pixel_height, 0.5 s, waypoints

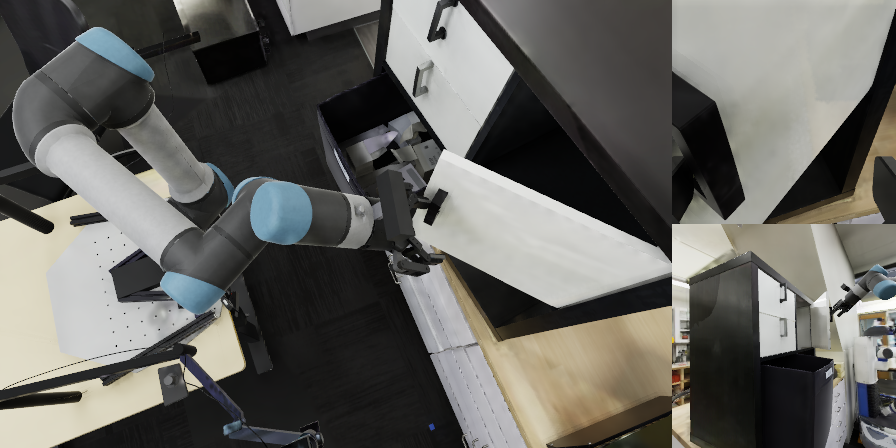R 153 660 221, 81 58 11, 13 0 -99, 85. Camera 1231, -1 94 33, 100 1 0

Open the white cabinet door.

R428247572500491500501
